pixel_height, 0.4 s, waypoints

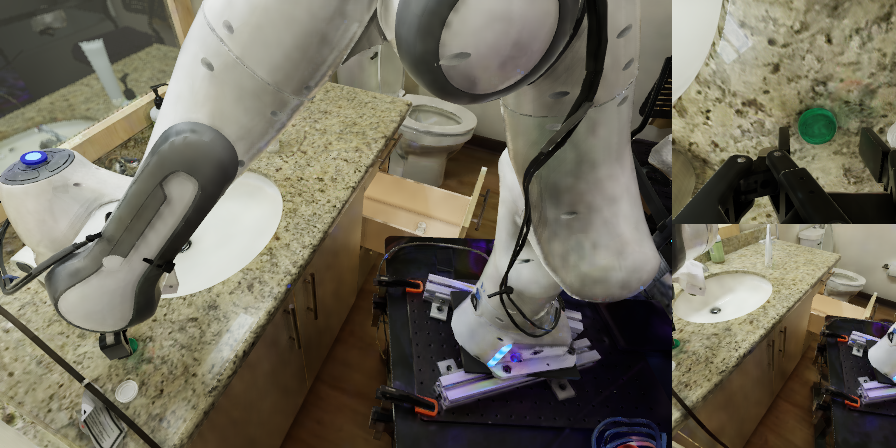R -352 571 279, -14 99 -7, 46 0 -89, 55. Camera 608, 0 73 68, 100 0 0

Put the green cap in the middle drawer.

R124345014500500502500
